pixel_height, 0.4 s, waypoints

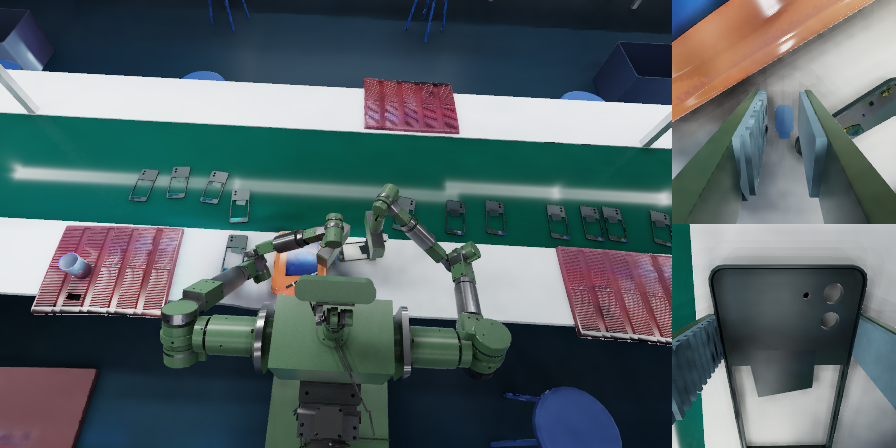R 162 1234 604, 0 100 0, 12 0 -99, 74. L 19 1230 560, 0 100 0, 52 0 86, 18. Camera 1247, 2 87 50, 100 -2 0

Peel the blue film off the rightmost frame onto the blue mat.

R371249014500500500484 L333259014500500500501
